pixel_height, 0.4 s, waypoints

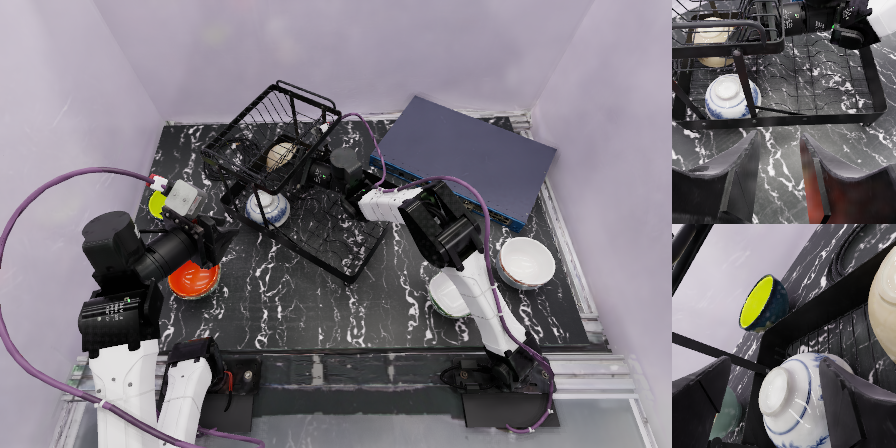R -163 726 577, -91 1 42, 27 77 57, 67. L -208 565 336, 54 27 80, 83 0 -56, 30. Camera 850, -2 86 51, 100 2 0

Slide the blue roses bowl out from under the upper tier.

R270182086494501493501 L226226285500500500499
